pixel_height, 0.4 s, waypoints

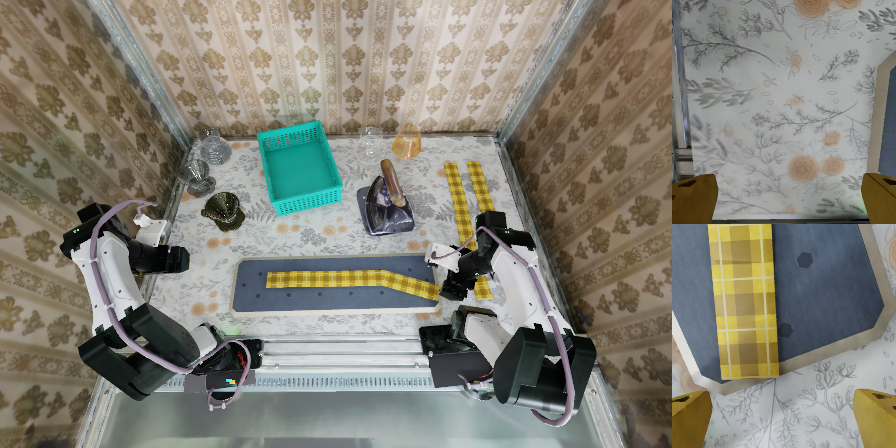R 266 784 288, -31 94 10, 32 1 95, 72. L -430 704 295, 4 97 22, 100 -5 4, 70. Camera 852, -2 87 50, 100 3 0

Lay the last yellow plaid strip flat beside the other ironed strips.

R445276068500500500499 L156263156497482504501
